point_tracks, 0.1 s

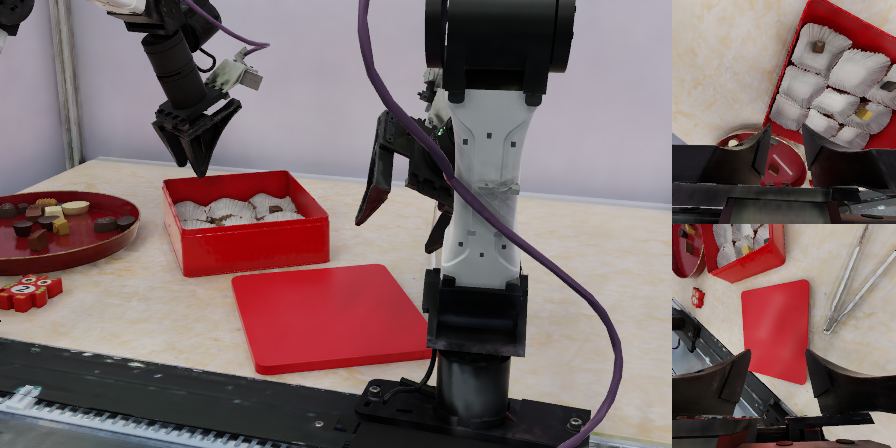R 70 1 994, -47 46 75, 88 35 33, 86. L -211 -92 1308, 29 76 59, 63 31 -71, 49. Camera 435, 0 -95 -32
0: (458.9, 170.8, 0.903)
1: (357.2, 207.6, 0.977)
2: (437.4, 241.0, 1.011)
10: (161.1, 93.8, 1.237)
11: (206.0, 168.2, 1.283)
12: (182.3, 156.0, 1.332)

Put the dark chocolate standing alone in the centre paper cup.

0: (459.1, 171.1, 0.903)
1: (357.3, 207.7, 0.976)
2: (437.3, 241.0, 1.011)
10: (131.8, 83.7, 1.224)
11: (179.1, 158.1, 1.273)
12: (152.7, 147.6, 1.319)
